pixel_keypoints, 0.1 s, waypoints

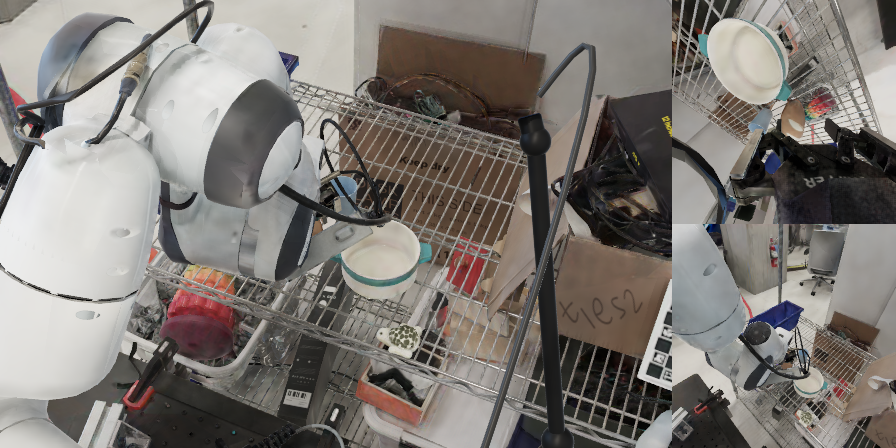R -56 11 1359, 5 28 96, -86 51 -10, 77. Camera 1079, -1 -69 -73

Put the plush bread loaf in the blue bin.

R463480508497489507446532509
